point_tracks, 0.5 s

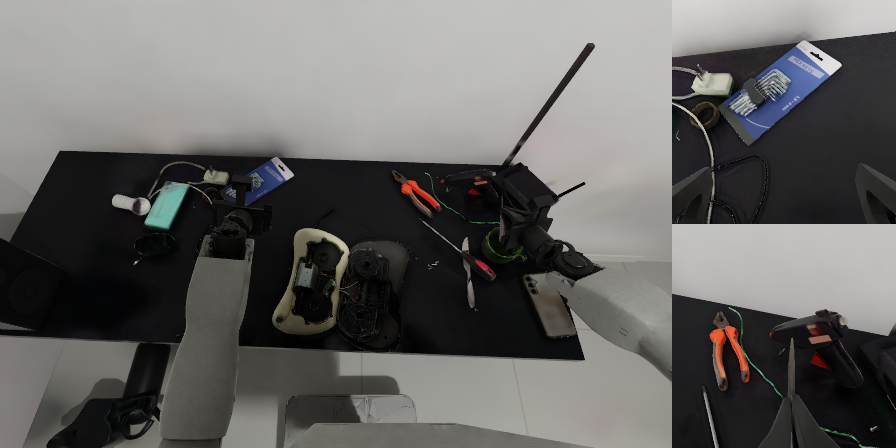R 419 -31 825, -25 -62 74, 97 -22 14, 2. L -225 -43 839, -8 -40 91, 99 10 13, 89. Base. Camera 893, 0 -47 -88
0: (538.4, 243.7, 0.736)
1: (500.6, 212.5, 0.824)
2: (508.4, 210.6, 0.827)
10: (237.7, 226.2, 0.730)
11: (268.7, 209.2, 0.846)
12: (224.6, 204.4, 0.832)
base: (0.000, 0.000, 0.000)

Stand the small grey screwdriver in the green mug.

0: (556.0, 246.0, 0.746)
1: (515.8, 212.5, 0.824)
2: (522.7, 210.2, 0.827)
